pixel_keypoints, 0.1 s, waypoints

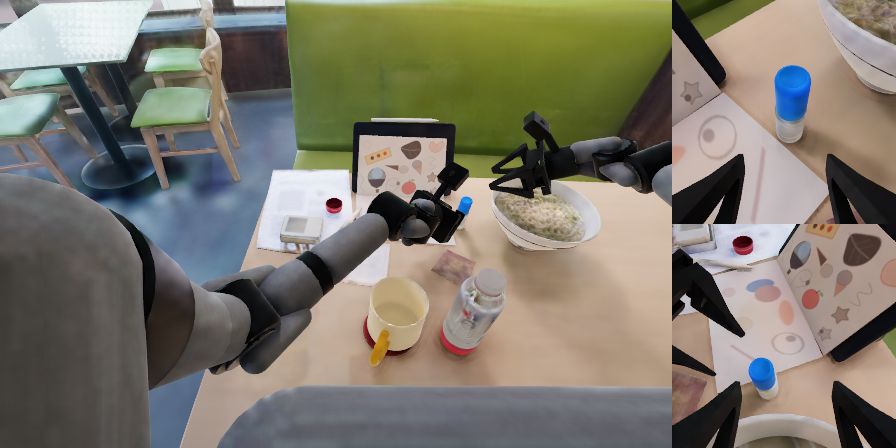R 333 -97 688, -77 15 62, 39 -66 64, 57. L 239 -16 716, 65 0 76, 64 54 -54, 52. Base. Camera 565, 0 -70 -72

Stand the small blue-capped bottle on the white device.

R728407499658448497661414503 L592490538627505537604480530 B500500500
